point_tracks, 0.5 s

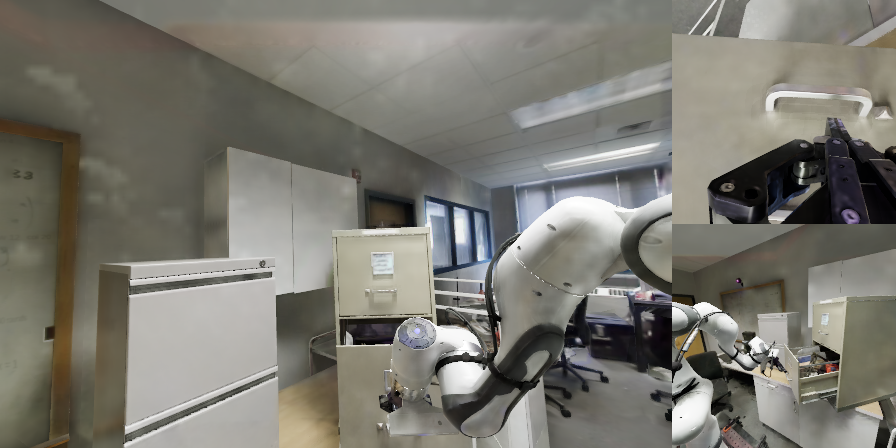R 173 495 702, 6 84 54, -100 4 4, 0. Camera 703, -4 -100 9
0: (406.9, 391.9, 0.637)
1: (406.8, 415.2, 0.701)
2: (399.0, 415.3, 0.702)

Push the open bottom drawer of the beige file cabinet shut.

0: (405.6, 390.5, 0.643)
1: (405.6, 413.5, 0.708)
2: (397.7, 413.6, 0.709)
